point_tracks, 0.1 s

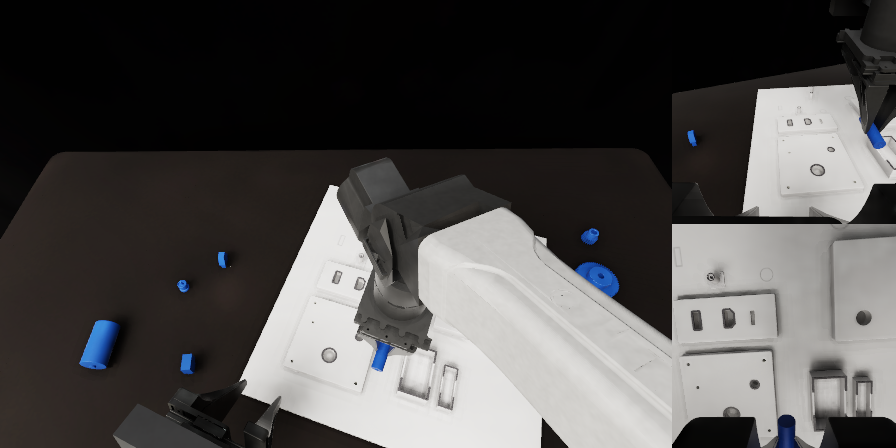R 57 149 480, 6 43 90, 93 31 -21, 11. L -90 202 459, 38 -59 72, 92 33 -22, 43. Camera 559, -1 -59 -80
0: (389.3, 327.4, 0.372)
1: (371.3, 342.3, 0.483)
2: (396.2, 352.1, 0.476)
10: (191.4, 513.9, 0.373)
11: (282.1, 410.4, 0.452)
12: (234.1, 387.2, 0.466)

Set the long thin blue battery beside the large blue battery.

0: (363.2, 321.8, 0.372)
1: (359.0, 338.7, 0.483)
2: (374.5, 345.3, 0.478)
10: (216.5, 510.2, 0.367)
11: (303.1, 401.6, 0.441)
12: (252.8, 379.5, 0.455)
